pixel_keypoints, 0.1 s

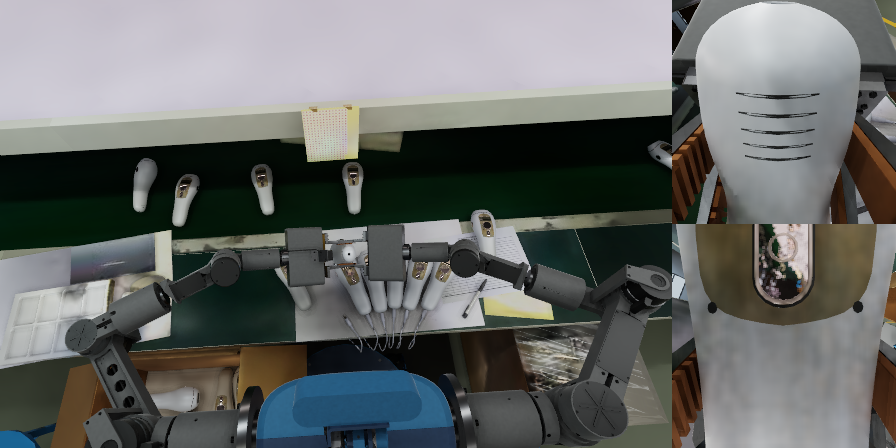R 25 75 968, -94 4 34, 2 100 -5, 51. L 29 74 931, 96 -4 28, 6 100 -6, 47. Camera 1124, -2 -46 -89

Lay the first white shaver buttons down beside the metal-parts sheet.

R555543500509518500510569500 L464549500511551501512538499
